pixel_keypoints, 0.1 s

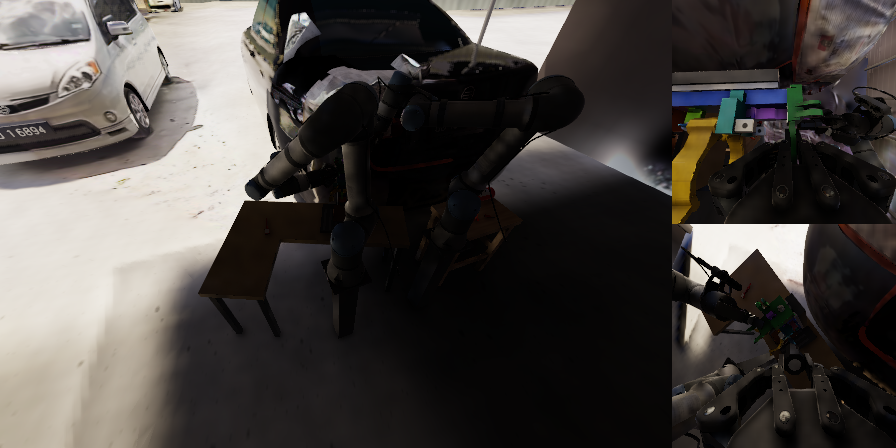R 138 -319 1085, -33 68 65, 58 -40 71, 33. L 21 -242 1116, 88 -34 34, 1 -69 -72, 9. Camera 1448, 0 -70 -71

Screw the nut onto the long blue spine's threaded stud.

R543355500530394511532393489 L481433502505420506504424497
